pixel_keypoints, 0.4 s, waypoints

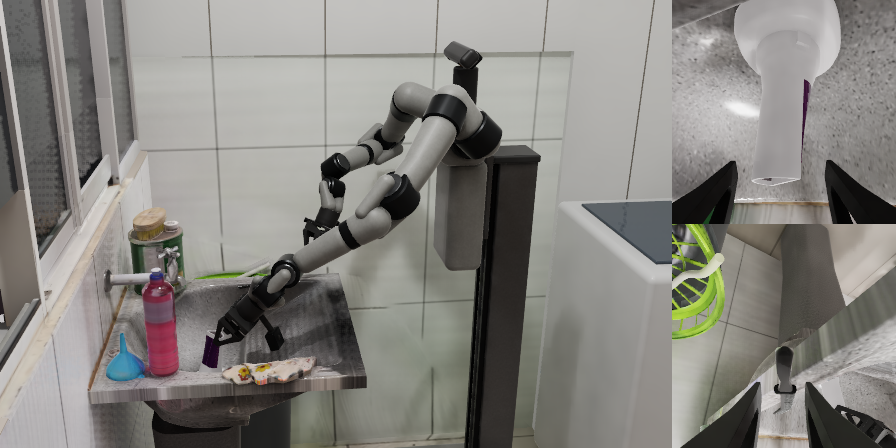R -66 86 2005, -39 92 4, 59 28 -75, 27. L -258 255 1731, -65 64 41, -25 33 -91, 55. Camera 804, 0 -94 -34

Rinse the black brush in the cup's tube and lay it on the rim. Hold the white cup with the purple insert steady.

R493489502471547500479555503 L416619503378678501392653505
